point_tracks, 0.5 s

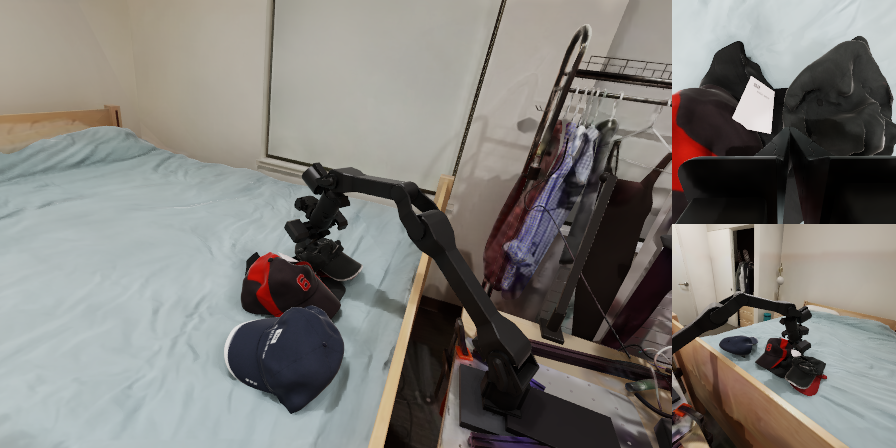R -78 51 984, -39 65 65, 73 -20 65, 0. Camera 592, 11 -90 -42
0: (324.4, 213.5, 0.907)
1: (306.3, 242.3, 0.978)
2: (311.7, 240.7, 0.991)

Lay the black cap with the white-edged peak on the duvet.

0: (325.4, 218.5, 0.919)
1: (301.7, 249.8, 0.973)
2: (316.6, 240.4, 1.022)
